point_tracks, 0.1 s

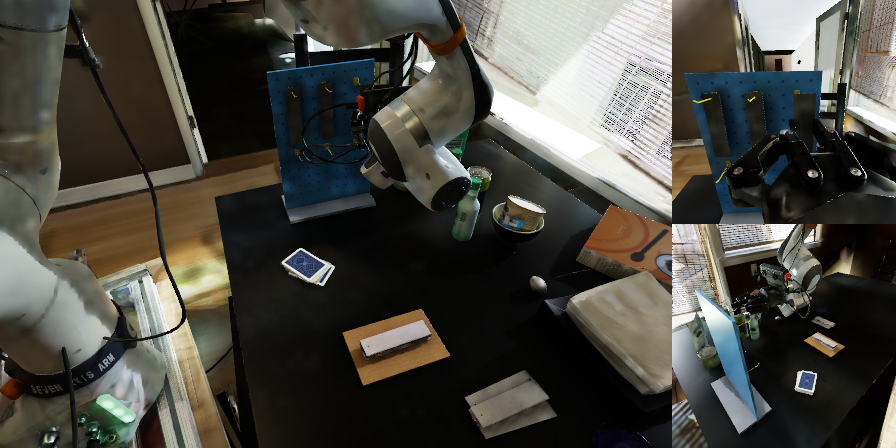R 69 -251 796, -30 -61 73, 96 -21 21, 31. Camera 626, -2 -76 -65
0: (390.5, 131.5, 0.708)
1: (357.1, 109.3, 0.791)
2: (379.0, 106.0, 0.801)

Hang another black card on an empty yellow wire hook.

0: (390.1, 131.2, 0.707)
1: (363.2, 107.7, 0.792)
2: (371.9, 106.4, 0.796)
